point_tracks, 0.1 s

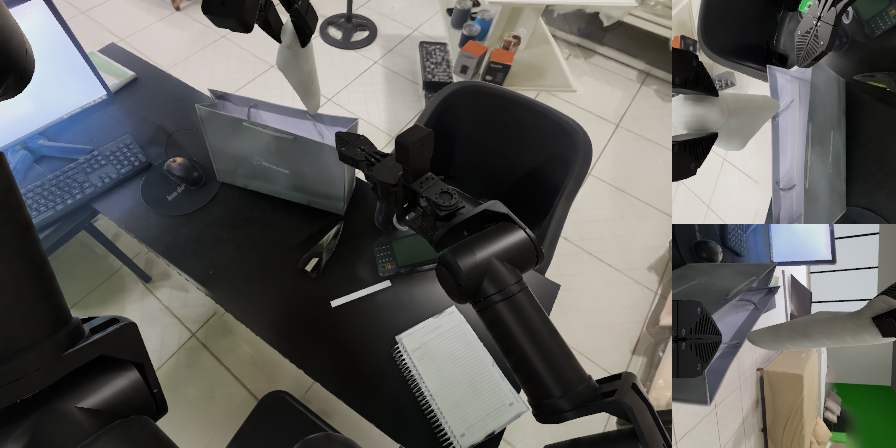R 11 -157 687, -61 -56 56, 78 -54 32, 0. L -69 -296 566, 16 11 98, -95 -27 18, 35. Camera 763, 0 -51 -86
0: (385.5, 171.0, 0.620)
1: (337.6, 143.3, 0.684)
2: (345.8, 138.4, 0.690)
10: (264.7, -27.1, 0.448)
11: (275.7, 30.5, 0.571)
12: (308.3, 36.7, 0.561)

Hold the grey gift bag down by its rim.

0: (385.5, 171.0, 0.620)
1: (337.7, 143.3, 0.684)
2: (345.9, 138.4, 0.690)
10: (265.8, -1.2, 0.485)
11: (287.0, 53.2, 0.604)
12: (298.1, 55.1, 0.599)
